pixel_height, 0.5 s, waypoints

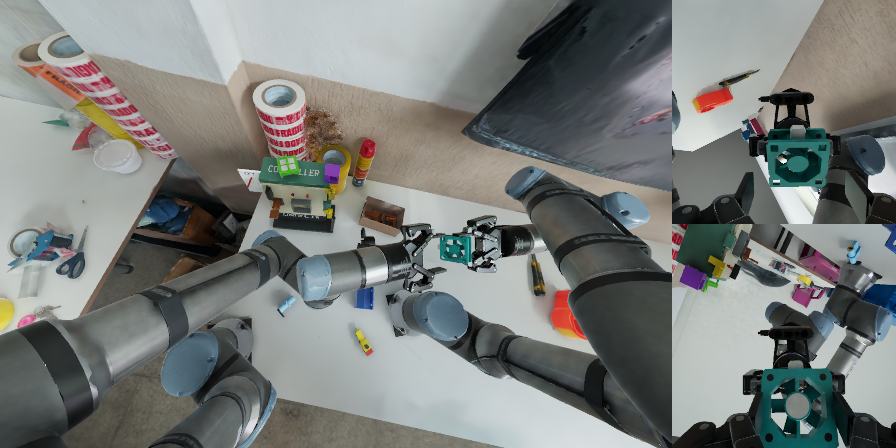R 326 441 129, -99 -4 -15, 11 46 -88, 60. L 273 425 114, 95 20 22, -11 -47 88, 77. Camera 762, 7 92 38, 100 -7 0

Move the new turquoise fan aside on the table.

R444257256556484493460 L443251343500500500501
